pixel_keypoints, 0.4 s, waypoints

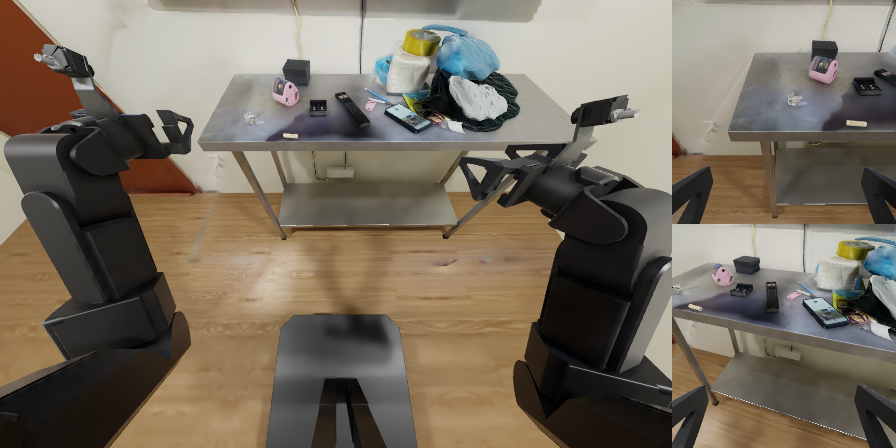R 272 -119 331, -30 -66 69, 95 -27 16, 99. L -336 -193 362, 0 -66 75, 100 0 0, 99. Base. Camera 423, 0 -50 -87

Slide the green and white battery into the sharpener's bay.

R730456503625411503679391503 L271384503 B520496500
